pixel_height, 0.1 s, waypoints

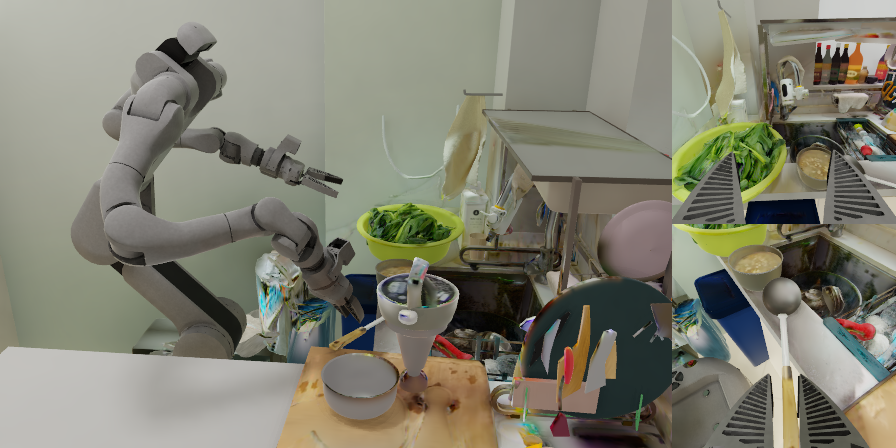R 41 717 1317, 37 80 46, 77 1 -64, 34. L 3 520 1752, 93 35 -10, -12 2 -99, 119. Camera 796, 0 34 94, 100 0 0

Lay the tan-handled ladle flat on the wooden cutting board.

R355316074498497500502
